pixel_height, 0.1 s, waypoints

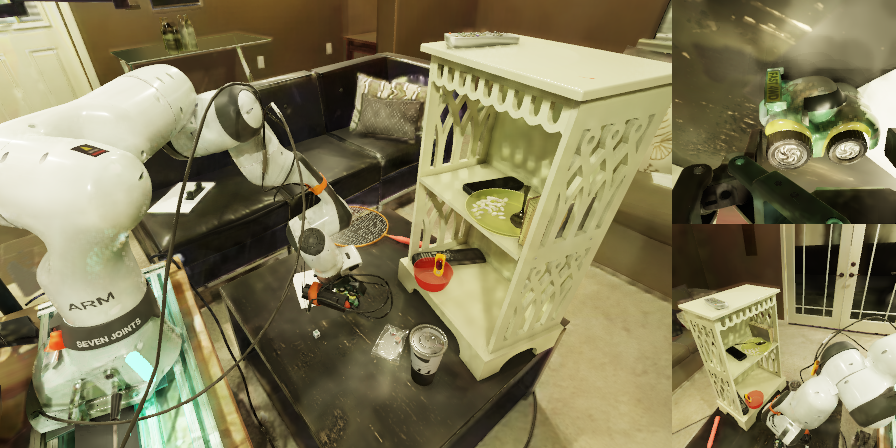R 4 847 809, 24 90 37, -89 5 46, 84. Camera 895, -2 58 81, 100 4 0

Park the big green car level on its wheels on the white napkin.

R347292044500499502500
